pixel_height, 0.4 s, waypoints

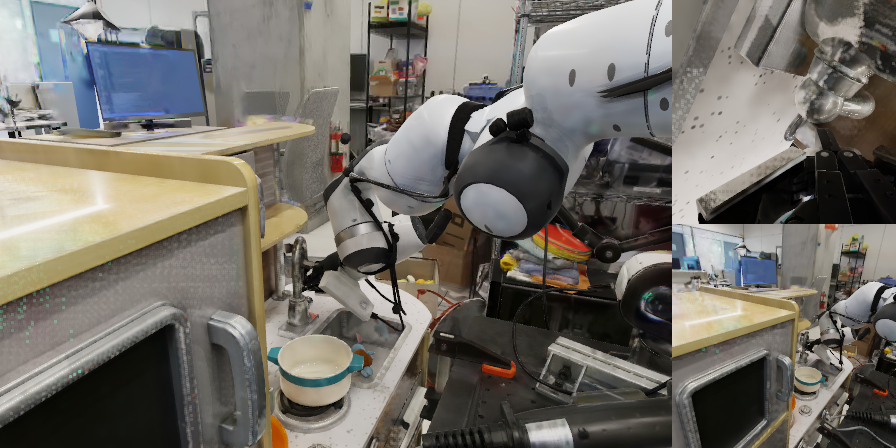R -85 464 953, -72 57 41, -68 -69 -24, 1. Camera 515, 0 31 95, 100 0 0

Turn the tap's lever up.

R298292043499501501499
